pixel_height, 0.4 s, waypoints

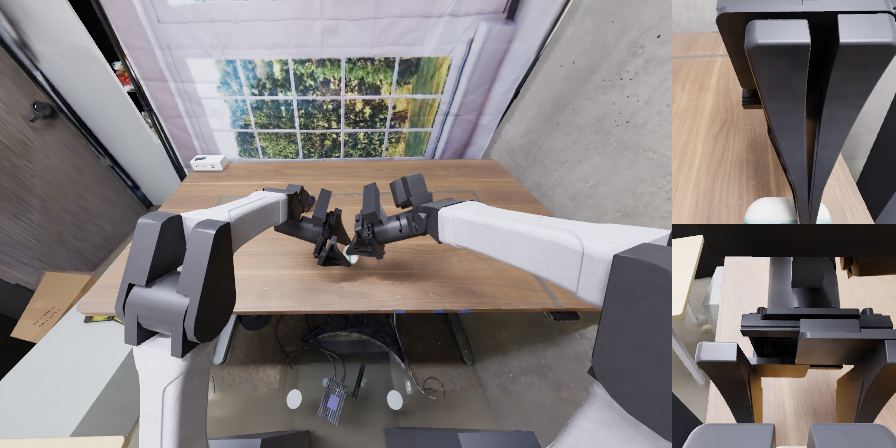R 32 434 313, -87 48 10, 13 3 99, 0. L 26 457 325, 94 32 -14, -15 -2 -99, 58. Camera 547, -1 72 69, 100 1 0

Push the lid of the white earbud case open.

R358252105500504499500 L348254090499500501459
